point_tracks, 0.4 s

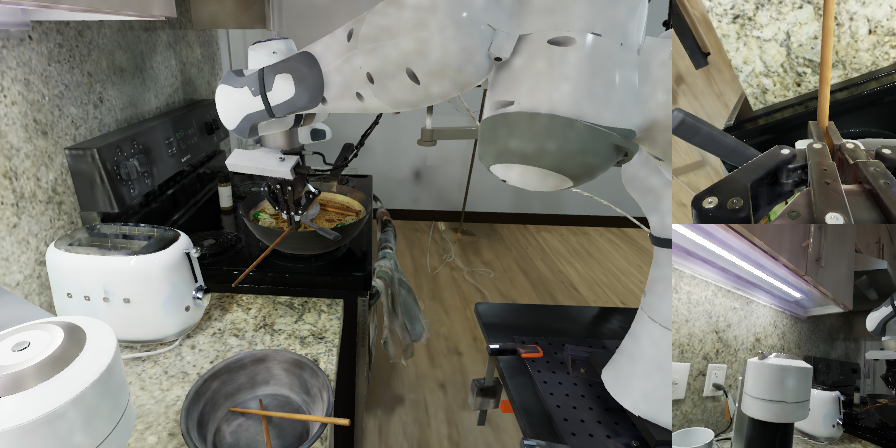R -87 0 846, 6 88 47, -90 -16 41, 7. Camera 491, 0 -91 -41
0: (287.1, 169.0, 0.790)
1: (299.5, 225.2, 0.841)
2: (288.3, 223.1, 0.852)

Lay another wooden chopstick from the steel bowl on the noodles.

0: (298.7, 160.2, 0.838)
1: (307.4, 212.9, 0.894)
2: (301.8, 209.8, 0.907)
